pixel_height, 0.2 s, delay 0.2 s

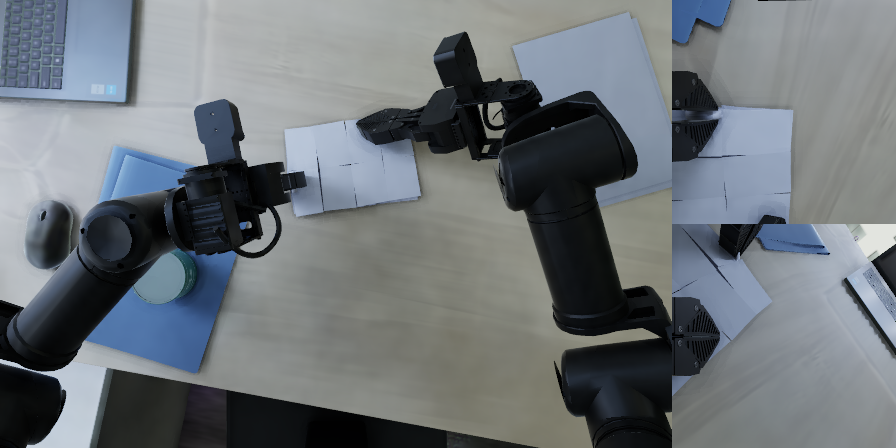R 49 698 195, -76 64 10, 45 40 80, 0. L -76 697 106, 22 96 20, 96 -25 14, 9. Camera 718, 0 100 5, 100 0 0

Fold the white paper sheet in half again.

R367128020500500500500 L294176065503500491491
